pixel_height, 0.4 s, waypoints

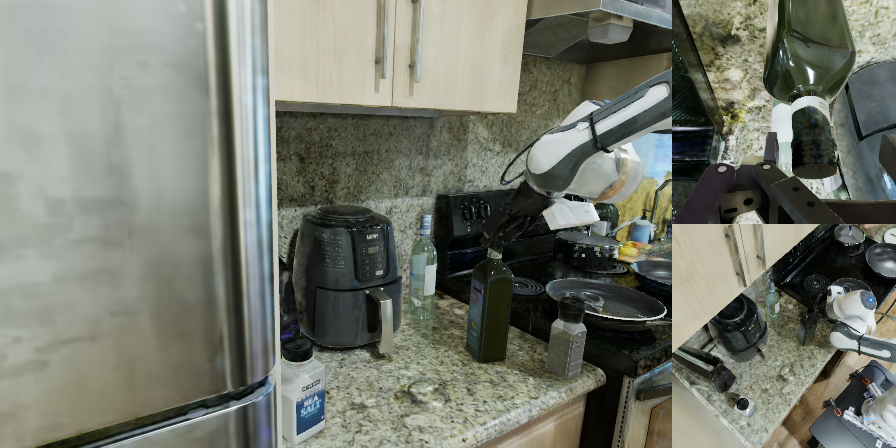R 365 230 883, -28 82 49, -88 -1 -48, 74. Camera 522, 0 21 98, 100 -1 0

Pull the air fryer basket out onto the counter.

R507234323500501498501
